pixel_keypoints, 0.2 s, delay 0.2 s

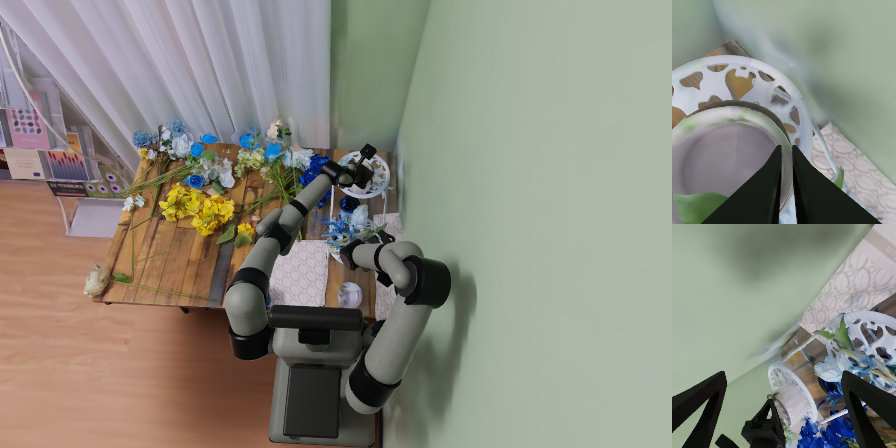R 145 72 1140, 55 -17 82, -59 61 53, 89. L 121 -176 1336, 56 -4 82, 69 57 -44, 8. Camera 1362, 2 -46 -89

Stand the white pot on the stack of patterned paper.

R527548500559518498534550502 L513422473531429476529425473
